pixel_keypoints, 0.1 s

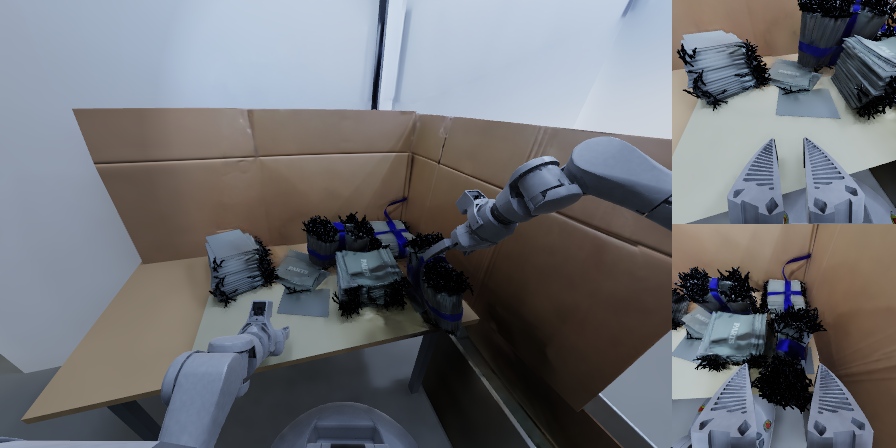R 329 92 695, -8 48 88, 99 -9 14, 119. L -178 323 705, 0 28 96, 100 -1 1, 49. Base. Camera 705, 0 -86 -51

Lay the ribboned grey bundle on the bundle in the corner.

R632520500589549501629542499 L430670500455658500429659500 B509505496
